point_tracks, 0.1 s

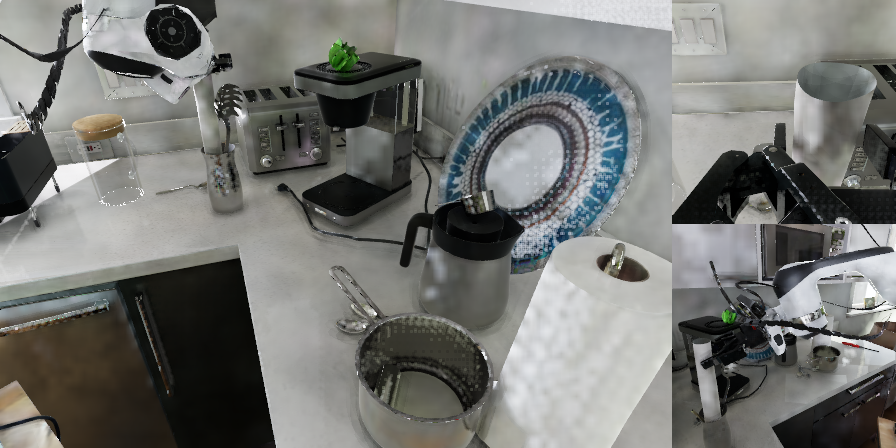R -292 -332 921, -19 -19 96, 98 -13 16, 60. Camera 539, -2 -85 -53
0: (193.2, 60.2, 0.805)
1: (181.6, 71.6, 0.914)
2: (219.7, 68.9, 0.927)

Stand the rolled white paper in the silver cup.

0: (190.1, 56.7, 0.771)
1: (177.4, 69.1, 0.880)
2: (218.4, 66.3, 0.894)
